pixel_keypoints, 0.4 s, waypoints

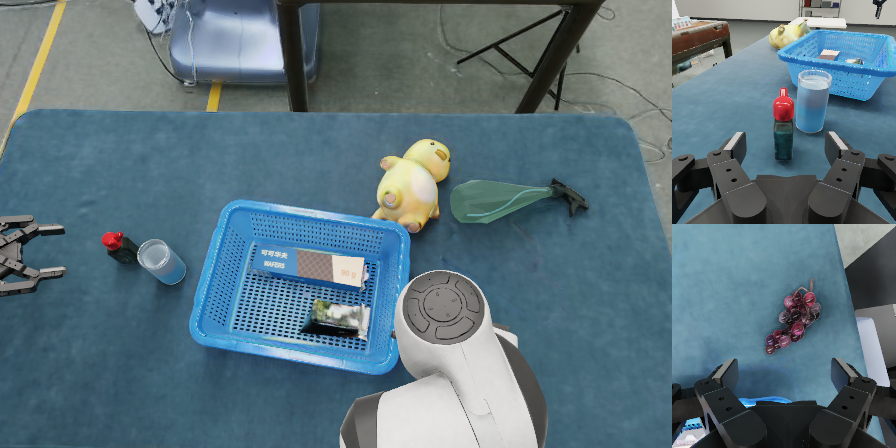R 144 215 683, 16 44 88, -28 88 -39, 82. L -484 46 803, 90 -9 44, 27 88 -39, 70. Camera 858, -1 -40 -92

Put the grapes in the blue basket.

R624742551632711538612813541 L144551500226577499224503501
